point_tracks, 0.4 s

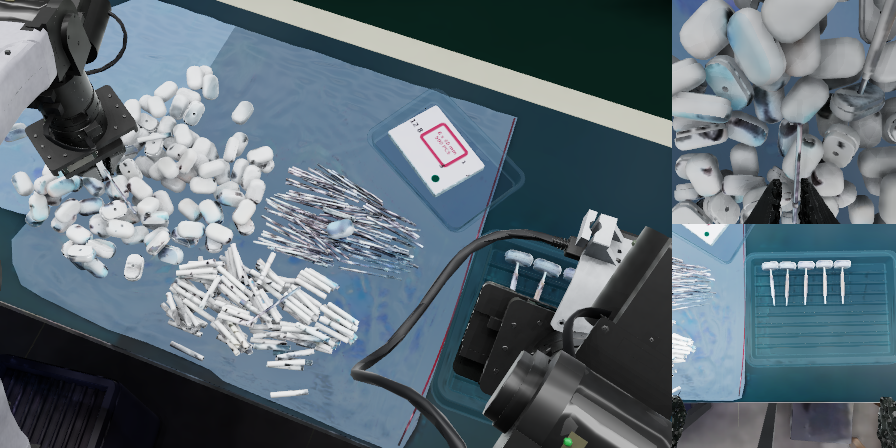R 166 91 592, 19 -5 98, 92 35 -16, 94. L -271 -64 926, -1 44 90, 81 -52 26, 12. Camera 890, 0 -41 -91
0: (577.2, 386.8, 0.474)
1: (486.3, 318.8, 0.601)
2: (635.5, 375.8, 0.583)
10: (72.2, 109.5, 0.818)
11: (114.3, 161.7, 0.930)
12: (89.6, 175.6, 0.921)

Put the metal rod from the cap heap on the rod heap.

0: (577.1, 386.8, 0.474)
1: (486.2, 318.7, 0.601)
2: (635.5, 375.7, 0.583)
10: (71.7, 104.2, 0.816)
11: (114.9, 154.9, 0.929)
12: (90.7, 168.9, 0.921)
